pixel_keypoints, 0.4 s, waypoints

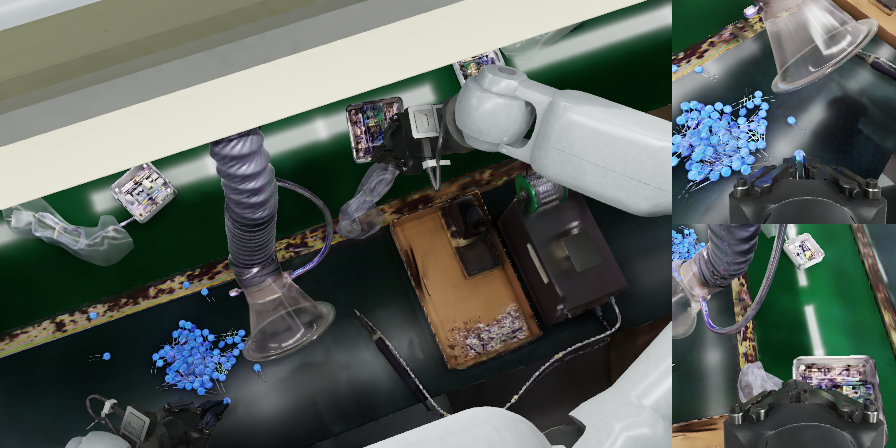R 60 -104 1158, -44 14 89, -18 -98 6, 3. L -189 302 1218, 44 -12 89, 85 38 -37, 10. Camera 1327, 0 -28 -96

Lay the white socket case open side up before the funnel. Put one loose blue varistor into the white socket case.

R606443439563487441560469443 L352824496399776498386772496
